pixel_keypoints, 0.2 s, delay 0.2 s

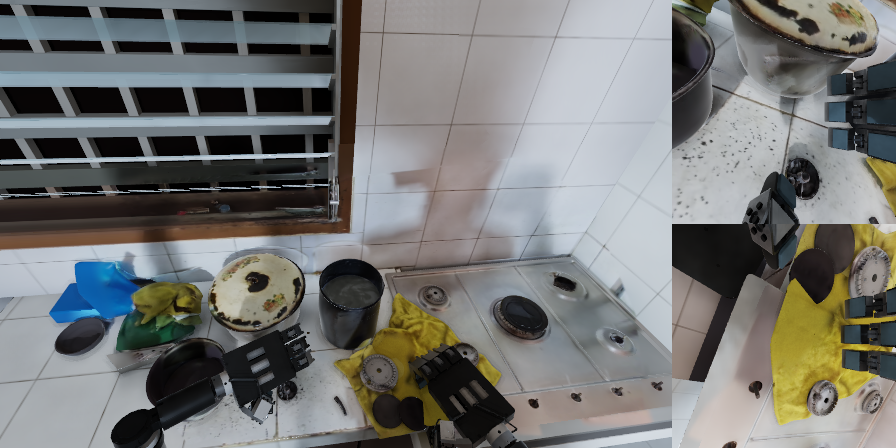R 224 422 712, 14 77 62, -20 63 -75, 87, tips -112 -50 140, -139 -147 132, -115 -169 136, -89 -188 130. L -144 366 760, -31 50 81, 37 -72 59, 67, tips -110 58 136, -127 135 137, -100 152 137, -75 171 129. Base. Camera 823, 1 -79 -61

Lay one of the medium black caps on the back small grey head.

R599746504595746502597818512t500500500i500500500m500500500r500500500 L449719500448705497432755503t500500500i500500500m500500500r500499500 B500500500
